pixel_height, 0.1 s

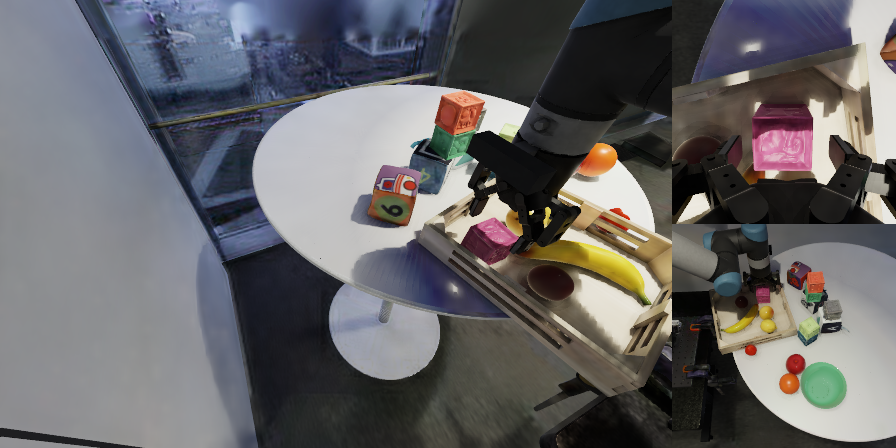R 252 315 285, 0 100 0, -39 0 92, 77. Camera 378, 0 73 68, 100 1 0

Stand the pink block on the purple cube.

R490240036500500500490
